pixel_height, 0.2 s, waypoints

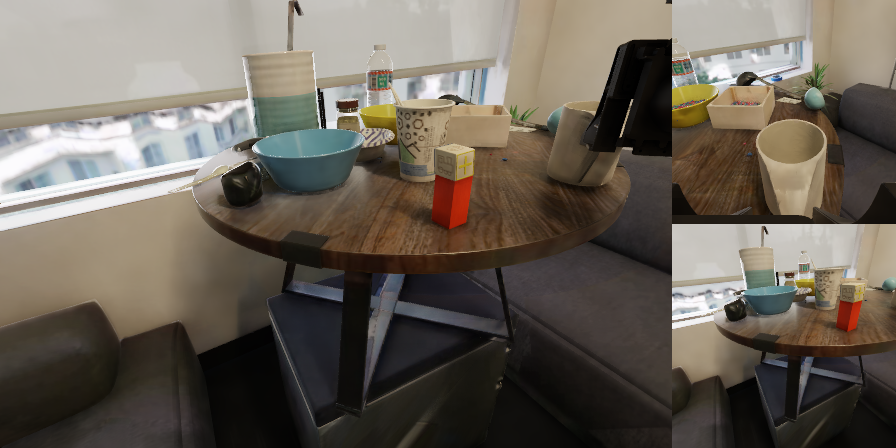R 323 114 388, 18 15 97, 98 6 -19, 52. Camera 189, -3 47 88, 100 6 0

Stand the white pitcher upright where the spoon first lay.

R622136084499501501499
